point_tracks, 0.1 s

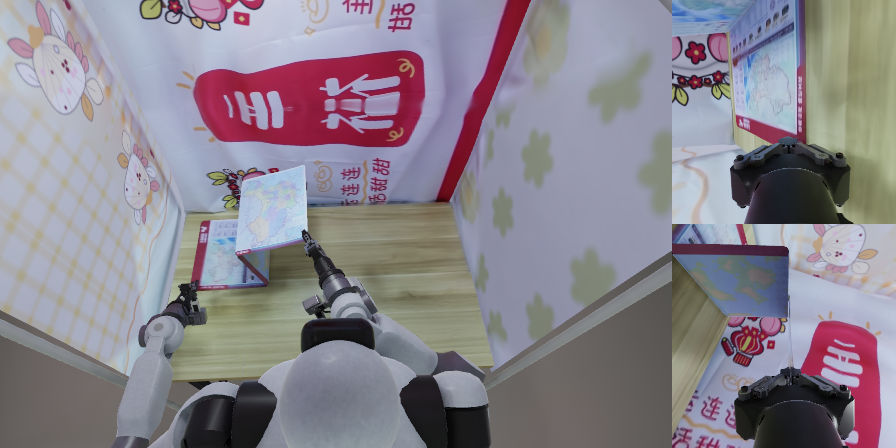R -92 18 1092, -44 -67 60, -32 -51 -80, 2. L -463 191 1304, -4 -34 94, 4 94 34, 0. Camera 1203, 0 -55 -84
0: (321.2, 261.5, 1.020)
1: (304.7, 232.3, 1.101)
2: (301.6, 228.5, 1.084)
10: (185.4, 300.0, 1.191)
11: (197.5, 283.9, 1.308)
12: (196.5, 278.6, 1.301)

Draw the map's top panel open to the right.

0: (341.9, 260.4, 1.013)
1: (323.2, 231.0, 1.093)
2: (320.7, 227.4, 1.077)
10: (185.6, 300.7, 1.193)
11: (197.4, 285.0, 1.310)
12: (196.5, 279.6, 1.303)
